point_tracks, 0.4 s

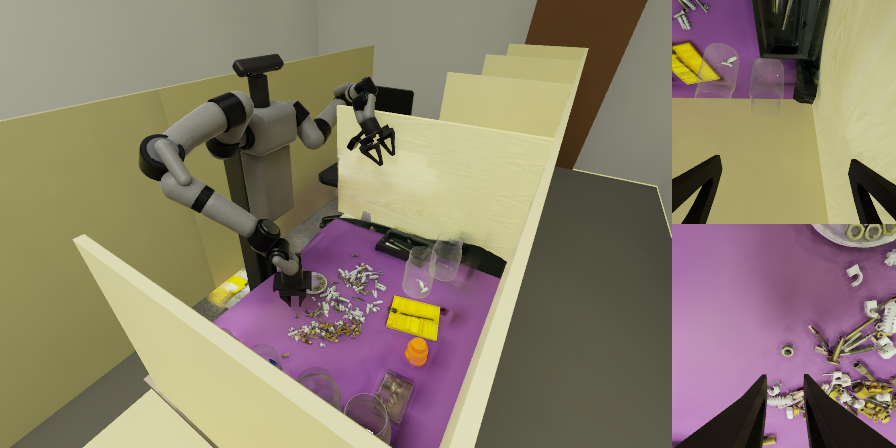R -117 224 932, 0 83 56, 100 -3 5, 24. L 165 -220 1076, 49 84 22, 54 -50 68, 89. Camera 769, 0 -83 -56
0: (291.8, 271.3, 0.864)
1: (287.1, 302.9, 0.931)
2: (302.8, 302.2, 0.933)
10: (369.0, 124.1, 1.050)
11: (393.1, 151.5, 1.113)
12: (378.6, 163.3, 1.039)

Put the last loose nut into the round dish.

0: (292.6, 274.6, 0.869)
1: (287.8, 306.1, 0.934)
2: (303.6, 305.1, 0.937)
